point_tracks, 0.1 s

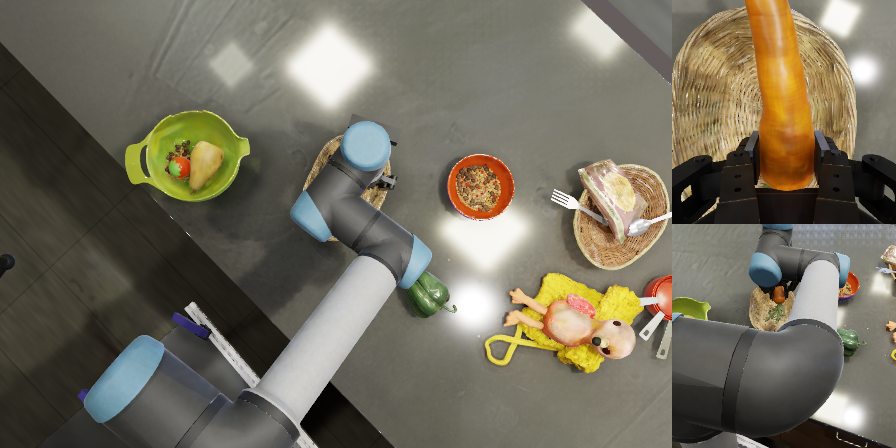R 47 -86 1283, 0 12 99, 95 31 -4, 33. Camera 1367, 0 -12 -99
0: (362.3, 167.5, 1.164)
1: (347.1, 175.7, 1.284)
2: (372.8, 184.2, 1.282)

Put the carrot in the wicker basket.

0: (362.2, 168.5, 1.169)
1: (355.1, 179.1, 1.289)
2: (364.9, 182.4, 1.288)
